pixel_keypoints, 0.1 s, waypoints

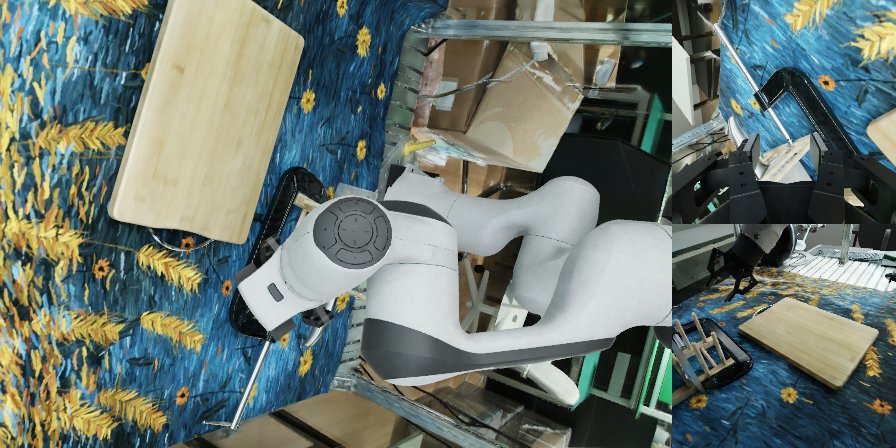R -73 96 821, -27 27 92, -58 -81 7, 45. Camera 634, 78 22 -58

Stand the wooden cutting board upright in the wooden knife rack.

R483581478449621473435560467
